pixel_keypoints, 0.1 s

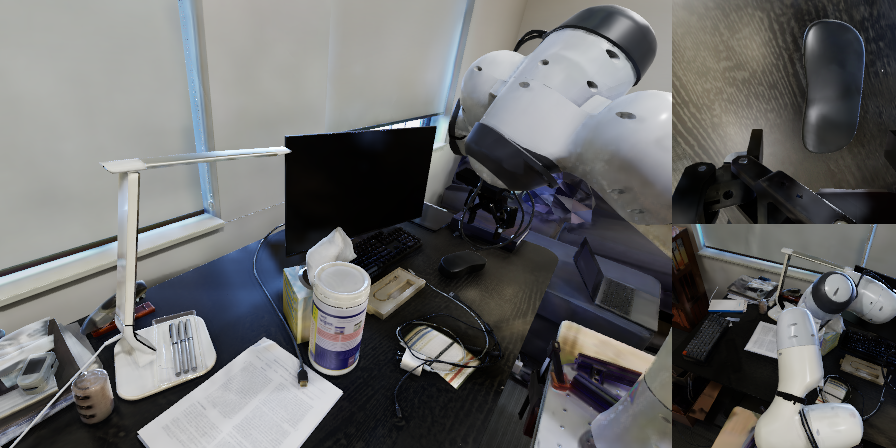R 417 21 966, -8 88 47, -45 -45 77, 88. Camera 596, 8 -88 -47

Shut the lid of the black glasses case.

done
